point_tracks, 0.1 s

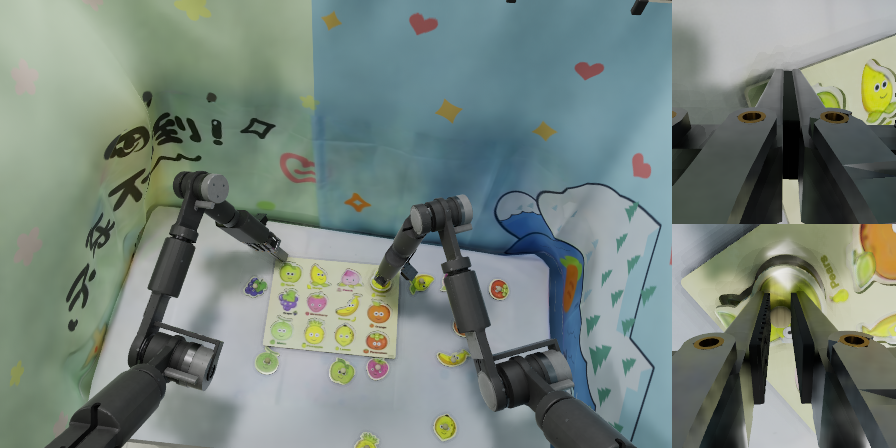R 110 126 1398, -13 40 91, -58 71 -40, 11. L -129 75 1437, 49 45 74, 82 4 -57, 0. Camera 1316, 1 -49 -87
0: (394.9, 260.3, 1.289)
1: (387.3, 273.3, 1.404)
2: (379.9, 283.3, 1.392)
10: (251.6, 233.4, 1.348)
11: (284.9, 255.9, 1.431)
12: (278.4, 255.3, 1.443)

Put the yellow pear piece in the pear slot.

0: (395.3, 260.6, 1.292)
1: (387.1, 274.9, 1.405)
2: (380.9, 283.2, 1.395)
